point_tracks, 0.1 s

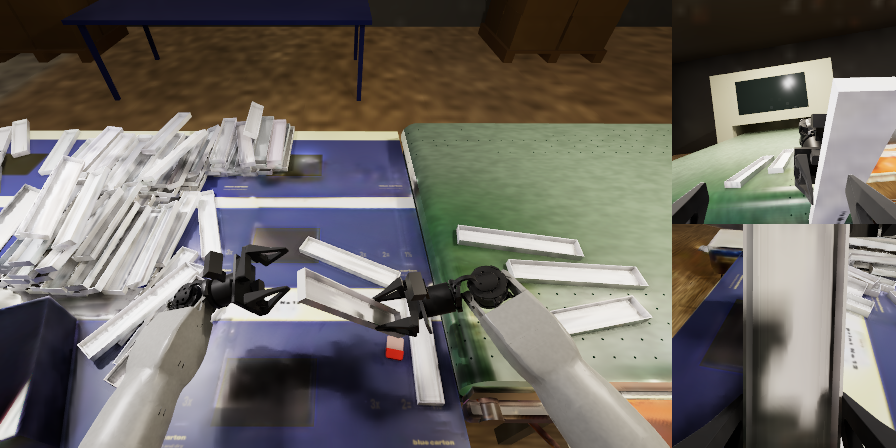R 86 179 663, -94 28 21, -11 -80 59, 55. L -101 87 630, 90 -35 -25, 14 79 -60, 82. Base. Camera 786, 0 -69 -73
0: (439.3, 299.3, 0.638)
1: (382.7, 332.0, 0.641)
2: (375.7, 296.0, 0.685)
10: (230.6, 288.3, 0.661)
11: (283.8, 294.4, 0.600)
12: (281.6, 247.1, 0.661)
base: (0.000, 0.000, 0.000)

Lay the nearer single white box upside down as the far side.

0: (435.7, 288.2, 0.652)
1: (378.5, 315.9, 0.648)
2: (372.9, 283.2, 0.688)
10: (238.0, 275.5, 0.659)
11: (289.9, 281.9, 0.593)
12: (288.6, 234.5, 0.652)
